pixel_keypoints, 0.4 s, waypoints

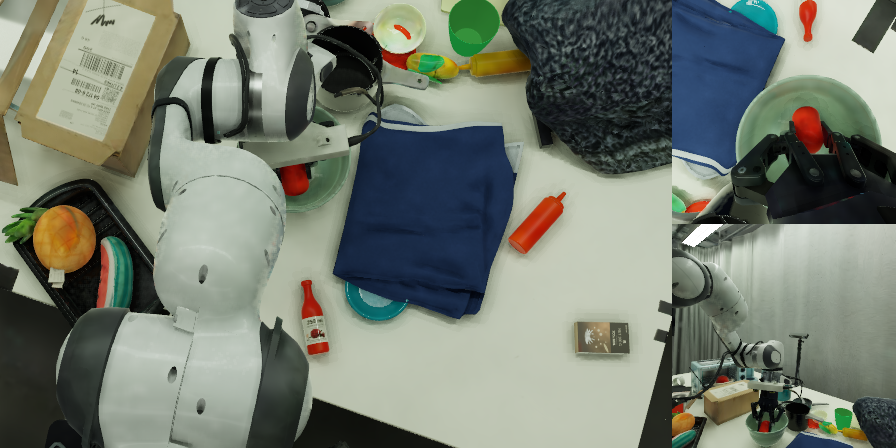R -63 -76 1312, 6 53 84, -98 17 -4, 40. Camera 1322, 0 -22 -98

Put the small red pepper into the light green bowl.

R452343509466419508453422509
